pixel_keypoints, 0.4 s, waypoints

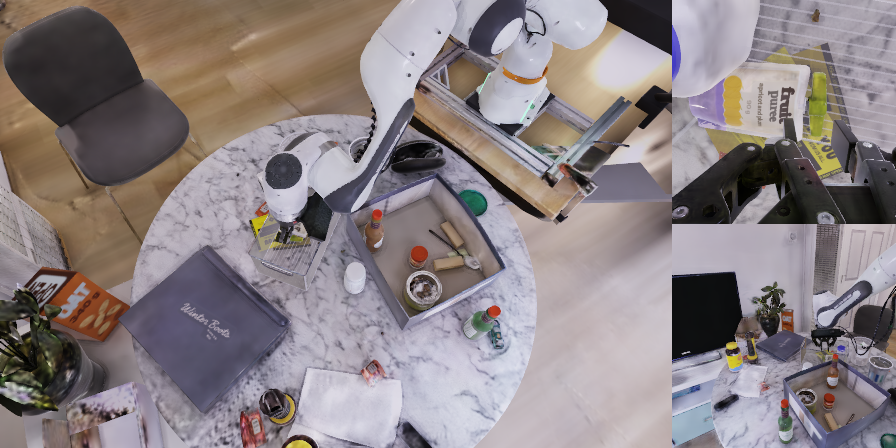R -118 7 1116, -6 31 95, -26 91 -31, 33. Camera 1073, 0 -46 -89

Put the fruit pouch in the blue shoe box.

R450490518456500515451524517
